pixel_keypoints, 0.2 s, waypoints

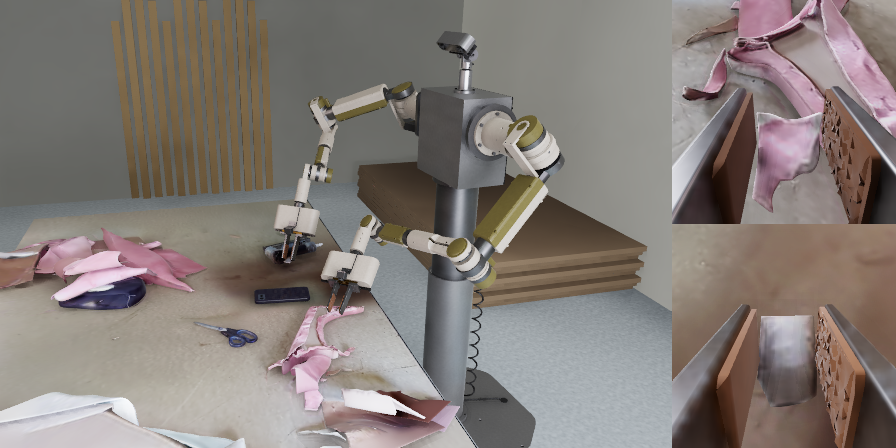R -159 108 2080, -20 97 -13, -92 -14 36, 24. L 0 230 1694, -32 79 -53, -92 -13 36, 28. Camera 881, 0 -94 -34

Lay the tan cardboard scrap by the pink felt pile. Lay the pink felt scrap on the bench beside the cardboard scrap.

R450496490443549493438547490 L502564512479613515485616520
